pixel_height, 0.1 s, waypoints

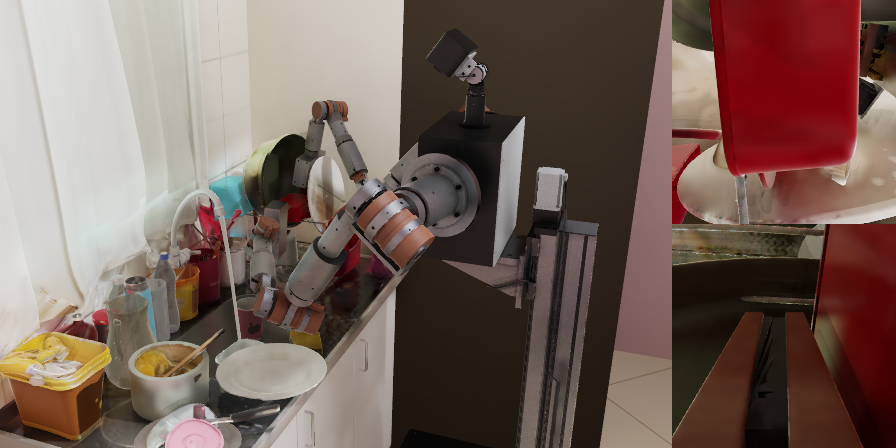R -99 719 2198, -17 98 6, -32 0 -95, 0. L -145 724 2020, 20 5 98, 6 -100 4, 68. Camera 953, 0 34 94, 100 0 0

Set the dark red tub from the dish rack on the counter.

R304198233500501500501 L287218227502499501498
